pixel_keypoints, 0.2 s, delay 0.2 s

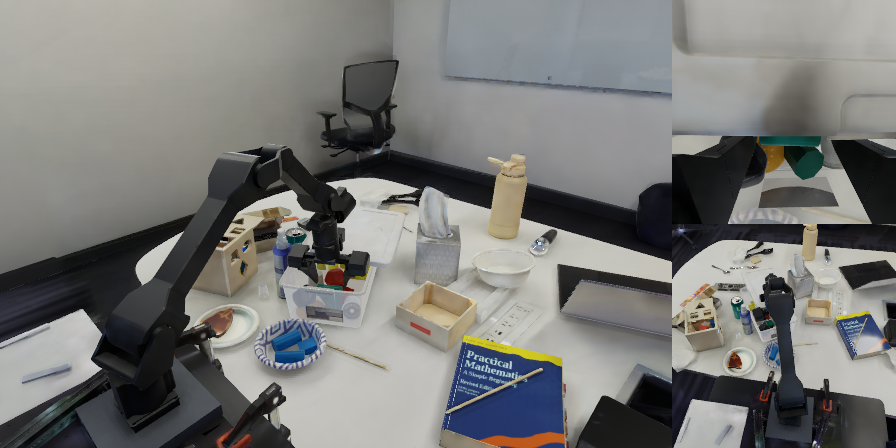R -13 138 1023, 8 78 62, 96 10 -24, 68. Camera 646, -3 -90 -44

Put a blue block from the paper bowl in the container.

R489514483475569485513576483
